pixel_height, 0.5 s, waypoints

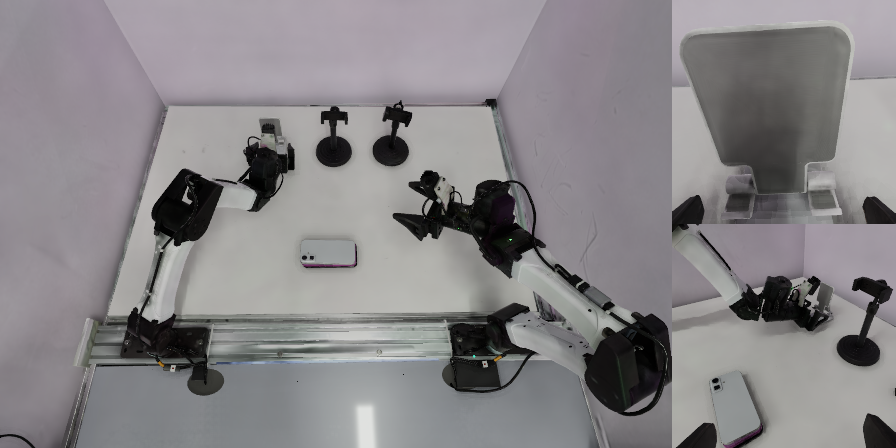R 149 711 410, -85 27 46, 48 3 88, 86. L -203 907 725, -1 29 96, 100 7 -1, 95. Camera 948, -1 89 45, 100 1 0

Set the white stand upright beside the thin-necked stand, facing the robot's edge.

R407202239500500500501 L272149085508498495501
